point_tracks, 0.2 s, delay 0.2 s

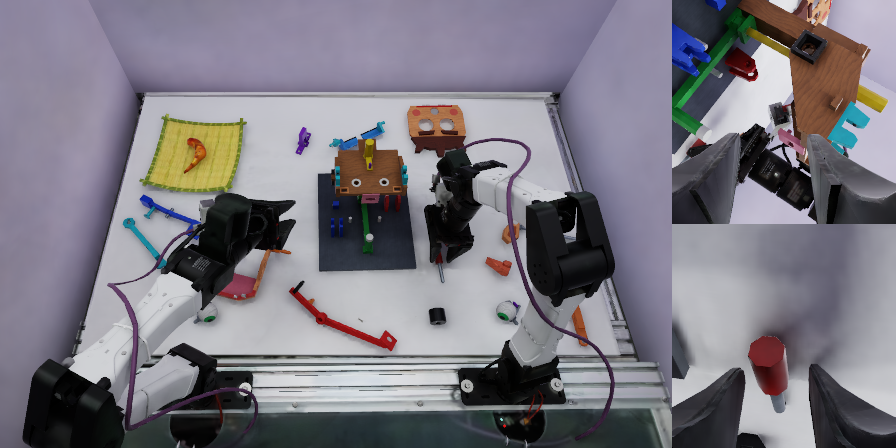R 231 70 1036, -17 51 85, 98 3 18, 34. L -96 -22 898, 30 -43 86, 1 -89 -45, 38. Camera 954, 1 -49 -87
0: (461.0, 228.6, 0.935)
1: (428.2, 255.2, 1.032)
2: (451.1, 255.6, 1.041)
10: (259.4, 241.0, 0.795)
11: (286.0, 198.9, 0.885)
12: (287.0, 226.0, 0.911)

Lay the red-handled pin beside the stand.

0: (460.9, 228.5, 0.935)
1: (435.5, 255.3, 1.035)
2: (444.0, 255.4, 1.038)
10: (259.4, 241.1, 0.795)
11: (286.1, 199.0, 0.885)
12: (287.1, 226.1, 0.911)
